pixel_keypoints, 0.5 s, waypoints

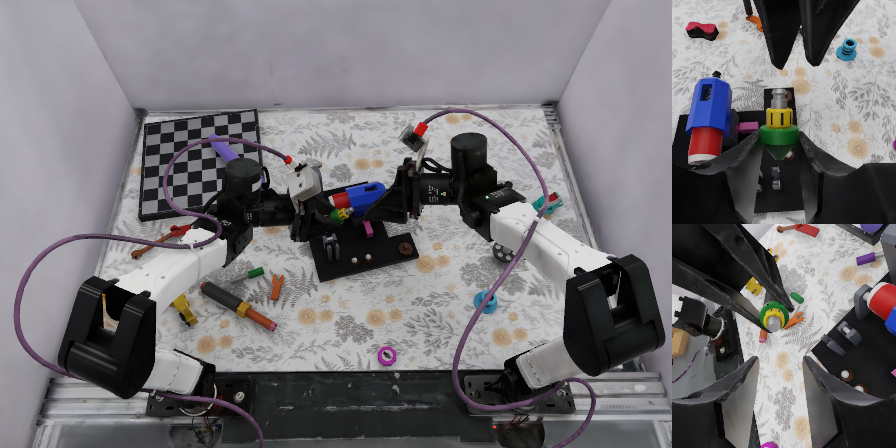R 71 -30 873, -95 -1 31, 30 -35 89, 36. L -4 -13 891, 96 -7 27, 20 84 -51, 29. Camera 963, -2 -51 -86

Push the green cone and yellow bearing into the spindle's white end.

R606476494537485489543469495 L435496500500501504497478496
